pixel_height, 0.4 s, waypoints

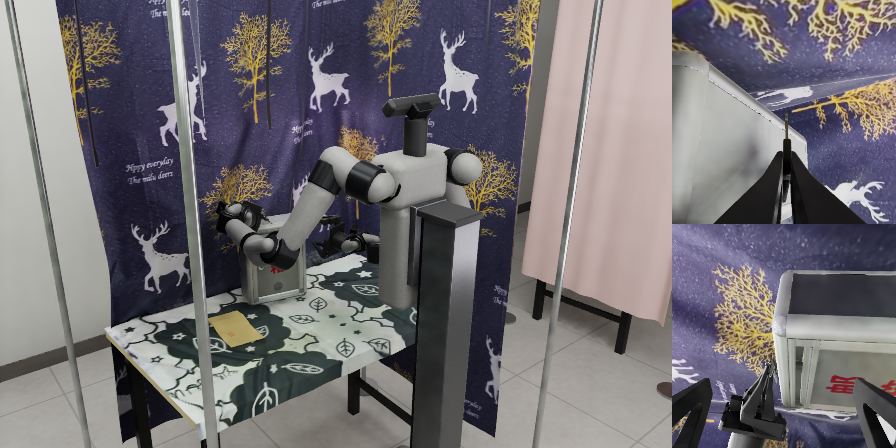R -65 692 1830, -76 -11 64, -8 99 7, 89. L -257 649 1851, 23 25 94, 32 -93 16, 4. Camera 959, 0 34 94, 100 0 0

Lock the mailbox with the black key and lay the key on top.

R316231268499500500501 L258219301499500500496
